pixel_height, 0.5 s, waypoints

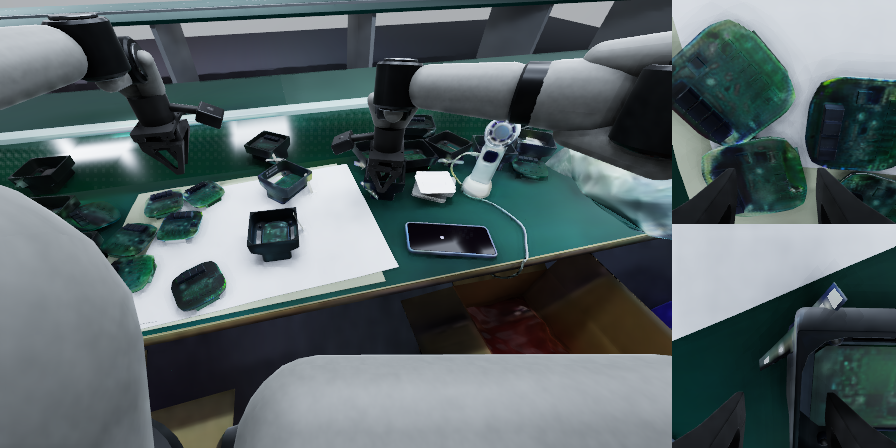R 98 367 483, 0 100 0, 17 0 99, 34. L -311 299 460, 0 100 0, 18 0 -98, 34. Base. Camera 418, -1 72 70, 100 1 0

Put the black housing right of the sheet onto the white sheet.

R382183049500500500470 L180164119500500500501 B500500500
